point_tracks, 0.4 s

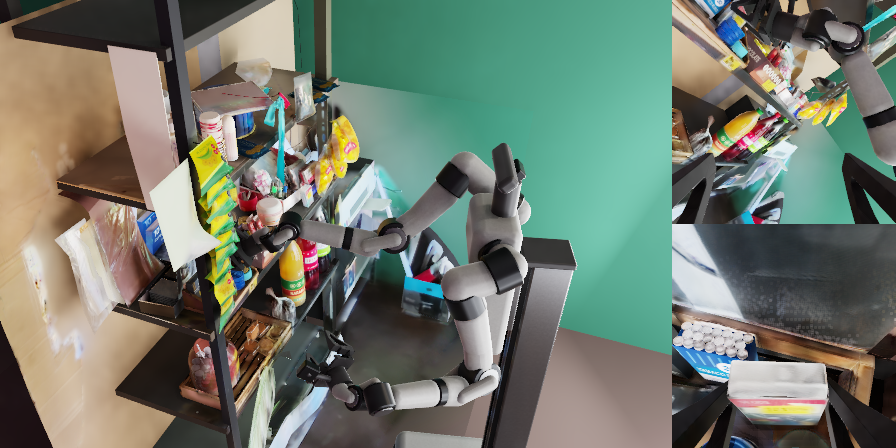R -323 105 1839, -82 42 39, 11 -56 82, 54. L -43 306 1608, -43 -63 64, 57 -74 -35, 81. Base. Camera 1197, 0 -83 -56
0: (255.9, 243.6, 1.792)
1: (220.5, 268.5, 1.809)
2: (227.0, 252.9, 1.870)
10: (339.6, 383.5, 1.531)
11: (330.3, 331.9, 1.591)
12: (307.7, 359.0, 1.626)
base: (0.000, 0.000, 0.000)

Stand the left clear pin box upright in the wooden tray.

0: (256.0, 244.2, 1.794)
1: (220.9, 268.9, 1.812)
2: (227.1, 253.8, 1.871)
10: (339.7, 383.5, 1.531)
11: (330.2, 332.1, 1.591)
12: (307.8, 358.9, 1.625)
